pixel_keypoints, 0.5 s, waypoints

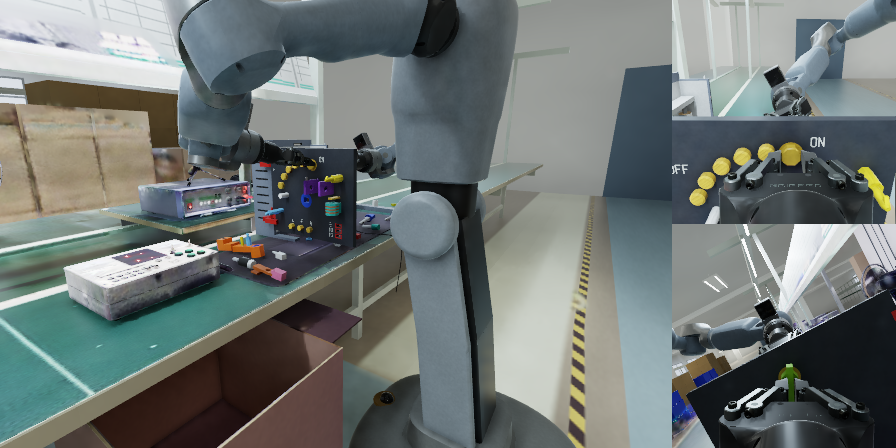R -34 -166 962, -64 17 -75, -68 33 65, 8. L -70 -158 917, 62 5 78, 77 14 -62, 24. Camera 309, 0 -97 -24

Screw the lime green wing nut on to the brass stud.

R514407500489407504485414497 L439397500476410508471410492
